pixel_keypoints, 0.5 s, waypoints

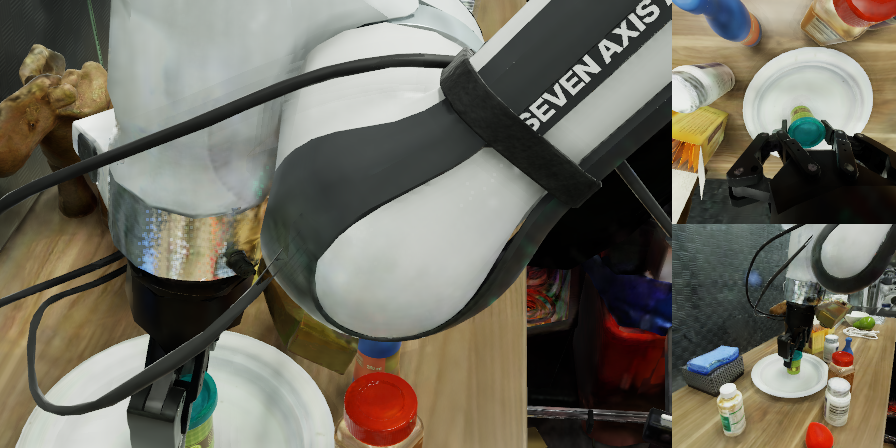R -103 124 593, -16 73 66, -15 64 -75, 52. Camera 529, 0 -76 -65

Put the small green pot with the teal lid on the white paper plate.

R348609512348762486333820537
